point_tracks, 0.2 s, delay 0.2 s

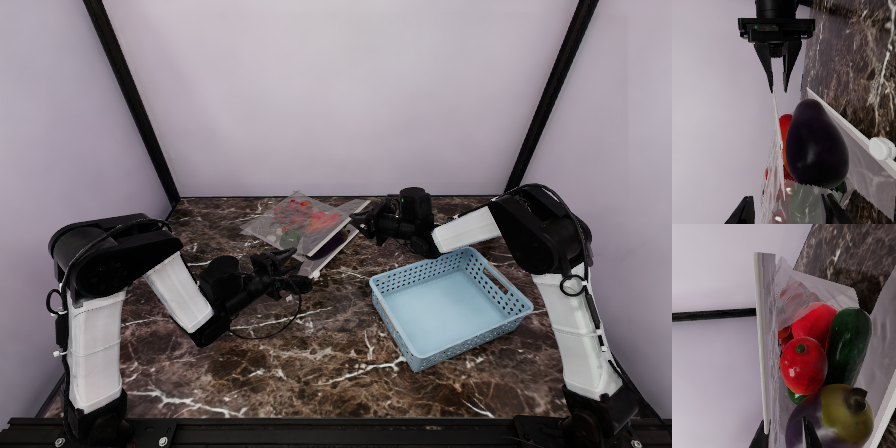R 50 -14 868, -80 -17 58, 20 83 52, 18. L -99 82 759, 66 -43 61, 16 88 45, 36. Camera 658, -1 -77 -64
0: (394.8, 226.5, 0.799)
1: (353.3, 212.9, 0.858)
2: (355.8, 224.7, 0.878)
10: (252.1, 286.8, 0.685)
11: (296.4, 268.5, 0.771)
12: (291.2, 248.7, 0.746)

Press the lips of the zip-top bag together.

0: (394.8, 226.6, 0.799)
1: (353.3, 213.1, 0.859)
2: (355.7, 224.7, 0.878)
10: (261.8, 280.1, 0.701)
11: (304.3, 261.5, 0.786)
12: (299.0, 242.2, 0.759)
